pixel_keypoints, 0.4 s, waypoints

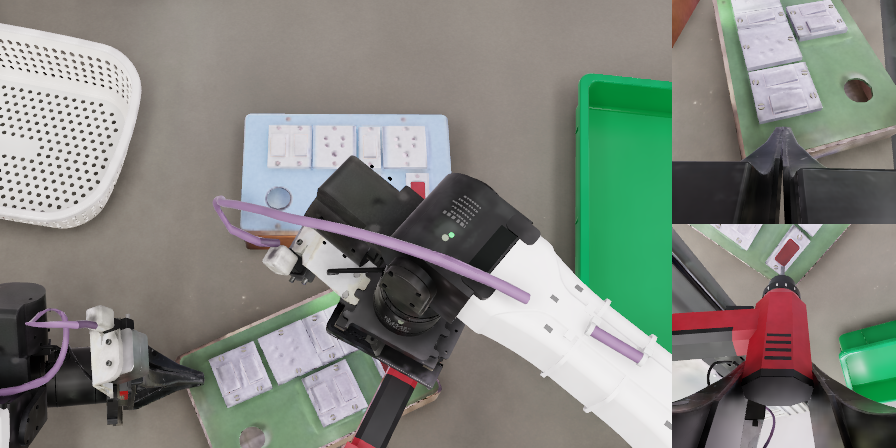R 82 112 769, -8 35 93, 47 -81 35, 44. L -154 164 905, 96 -3 28, 15 89 -42, 0. Camera 962, 2 -39 -92

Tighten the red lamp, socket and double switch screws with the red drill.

R615639502584702512593674492 L240751507356747514353721515
